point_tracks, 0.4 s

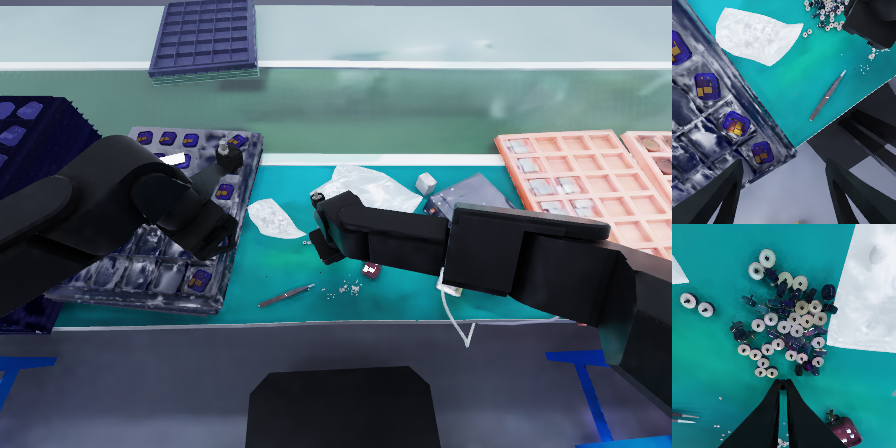R 6 67 644, 0 50 86, 89 -40 23, 5. L -186 15 454, 10 37 92, 79 53 -30, 63. Base. Camera 603, 1 -50 -87
0: (339.4, 227.6, 0.540)
1: (333.8, 257.6, 0.641)
2: (344.2, 252.6, 0.647)
10: (164.2, 197.8, 0.343)
11: (232.7, 249.0, 0.441)
12: (195.9, 219.3, 0.466)
base: (0.000, 0.000, 0.000)

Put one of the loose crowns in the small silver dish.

0: (337.1, 222.6, 0.519)
1: (332.1, 254.6, 0.620)
2: (341.6, 250.1, 0.625)
10: (164.3, 197.7, 0.343)
11: (232.7, 248.8, 0.442)
12: (196.0, 219.2, 0.466)
